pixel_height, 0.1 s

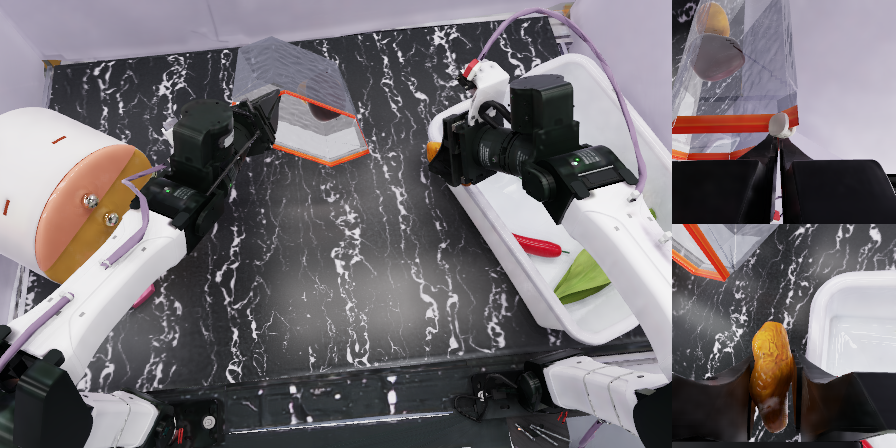R 158 644 348, -53 64 56, 82 22 52, 26. L -107 585 419, 14 39 91, -32 -85 42, 1. Camera 825, -1 94 35, 100 1 0

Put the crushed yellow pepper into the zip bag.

R401144224505532508474 L269098240500500500499
